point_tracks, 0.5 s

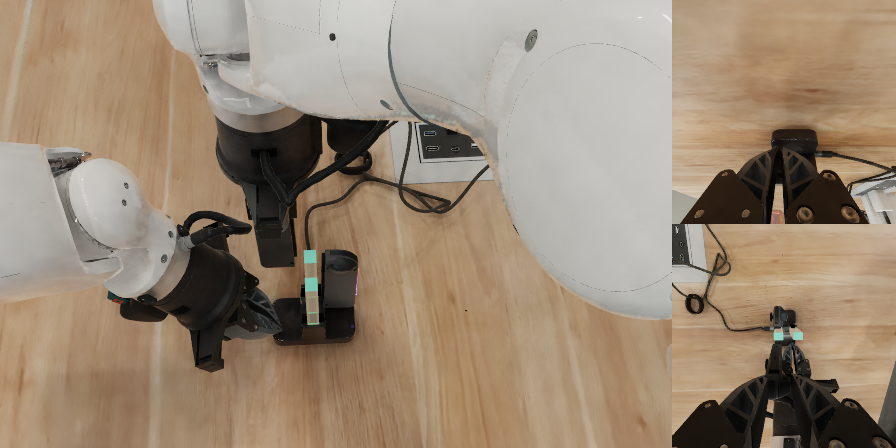R -57 -12 720, 1 53 85, 5 85 -53, 21. L -62 102 846, 57 42 71, -4 -85 53, 0. Camera 801, 0 -53 -85
0: (257.4, 123.0, 0.618)
1: (269.5, 191.1, 0.731)
2: (269.7, 230.7, 0.709)
10: (192.9, 281.3, 0.761)
11: (275.0, 315.9, 0.851)
12: (275.1, 333.9, 0.840)

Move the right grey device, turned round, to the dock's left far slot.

0: (260.9, 154.9, 0.650)
1: (270.9, 225.7, 0.757)
2: (270.9, 244.7, 0.746)
10: (194.4, 280.9, 0.761)
11: (276.3, 315.5, 0.851)
12: (276.4, 333.5, 0.841)
